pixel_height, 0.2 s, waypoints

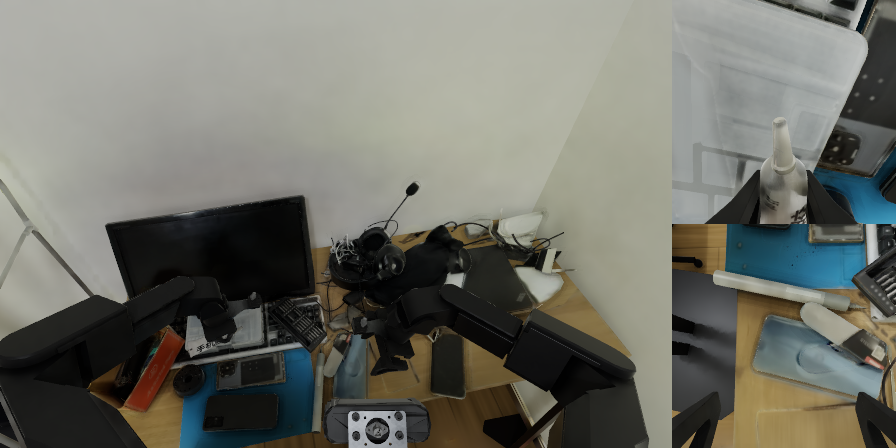R 66 814 393, -52 85 -12, -18 2 98, 83. L -279 873 470, 1 100 1, 42 1 -91, 25. Camera 946, -1 72 69, 100 1 0

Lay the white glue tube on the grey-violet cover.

R371353132500500500501 L224333085500501500487
